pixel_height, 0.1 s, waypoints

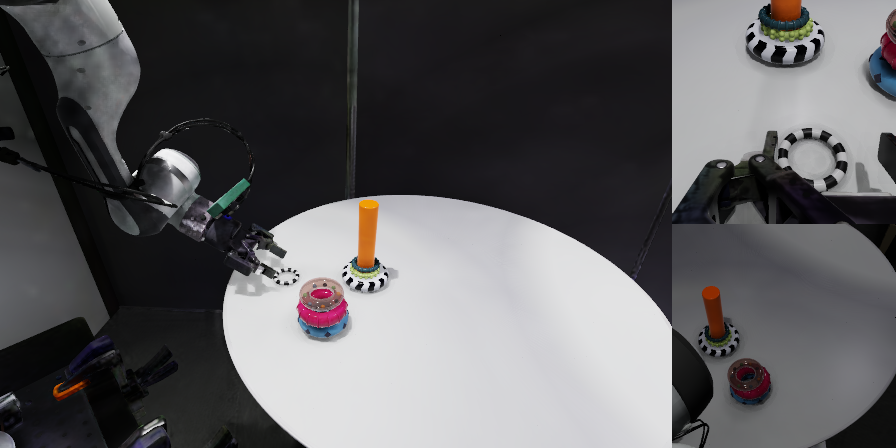R -133 456 651, 85 51 -14, -17 0 -99, 75. Camera 500, -1 48 88, 100 1 0

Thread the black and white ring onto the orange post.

R285270025501499499499
